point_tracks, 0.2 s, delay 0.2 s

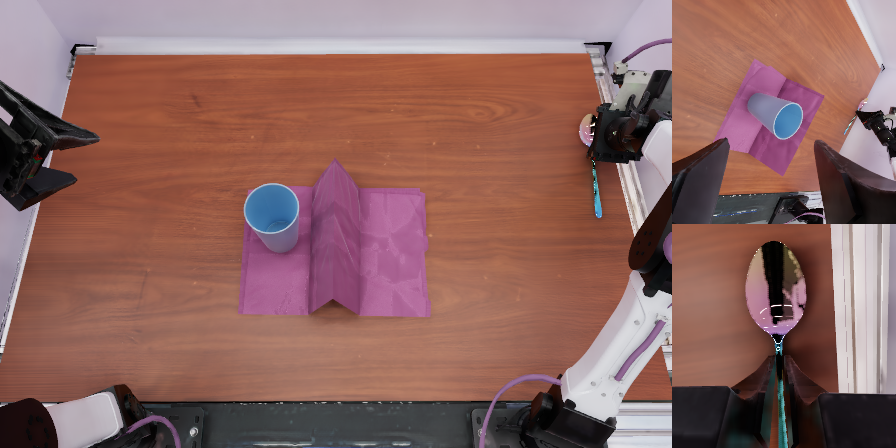R 495 -139 958, 8 -20 98, 99 11 -6, 6. L -326 -85 619, 27 -32 91, 62 -66 -42, 64. Camera 851, 0 -38 -92
0: (625.1, 155.3, 0.841)
1: (587.5, 150.6, 0.959)
2: (601.6, 152.0, 0.957)
10: (-16.1, 178.2, 0.510)
11: (86.4, 130.2, 0.601)
12: (59.1, 179.0, 0.636)

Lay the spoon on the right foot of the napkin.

0: (606.9, 137.8, 0.785)
1: (570.1, 135.4, 0.903)
2: (581.3, 136.5, 0.902)
10: (-16.2, 178.1, 0.510)
11: (86.5, 130.2, 0.601)
12: (59.1, 179.0, 0.636)
